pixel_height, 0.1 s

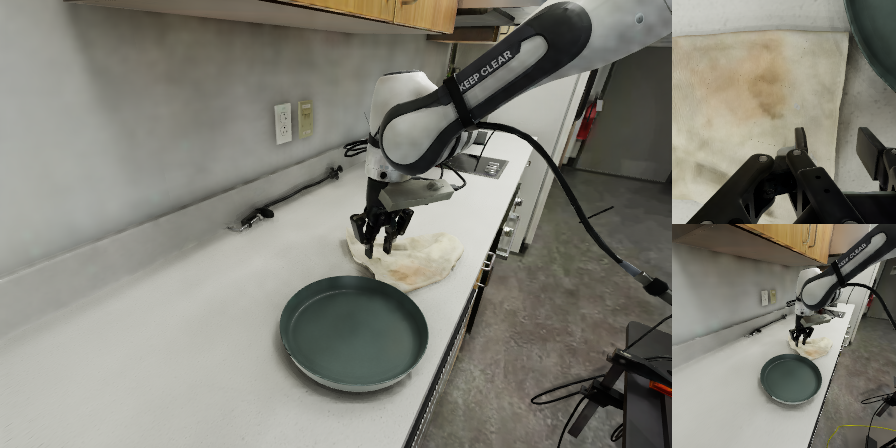R 102 376 592, -1 100 0, -90 -1 -44, 42. Camera 633, 2 47 88, 100 -3 0

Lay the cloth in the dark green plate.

R375255243500500499501
